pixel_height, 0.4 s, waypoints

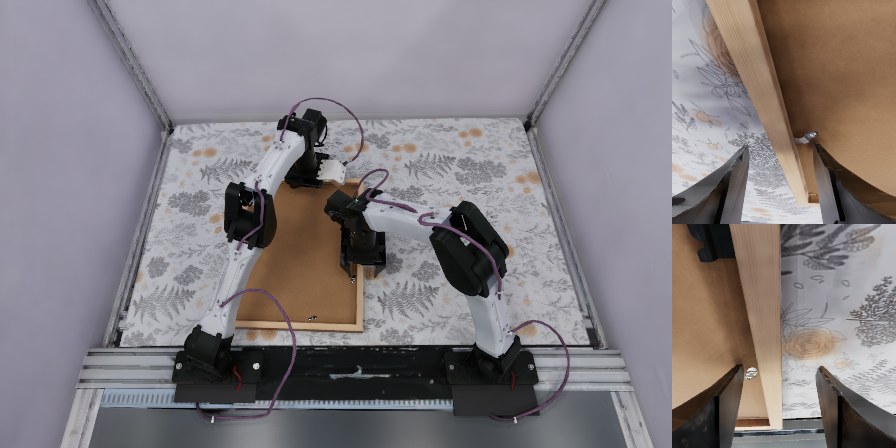R 49 936 388, 4 100 -1, 100 -4 -4, 56. L -127 934 675, 3 99 12, -22 12 -97, 49. Camera 959, -2 87 49, 100 2 0

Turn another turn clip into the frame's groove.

R359268026500500504499 L300177041498539506503
